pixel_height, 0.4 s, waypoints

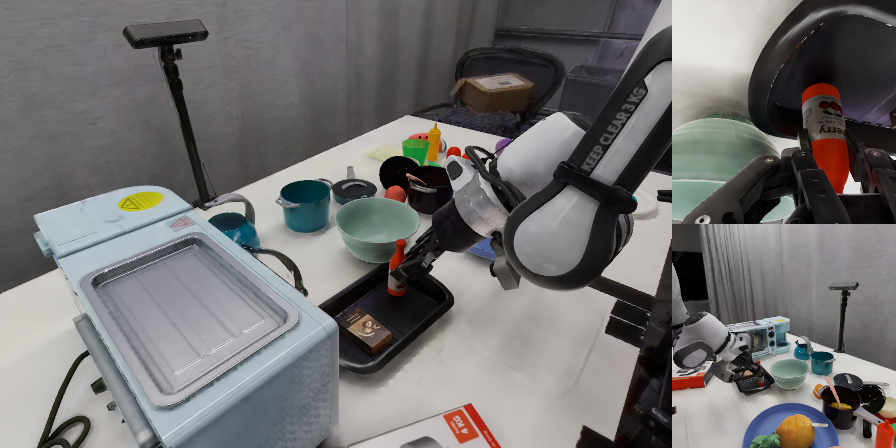R 108 432 529, -52 81 26, -46 0 -89, 29. Camera 498, -1 54 84, 100 1 0

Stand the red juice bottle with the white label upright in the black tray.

R400270060500499500471
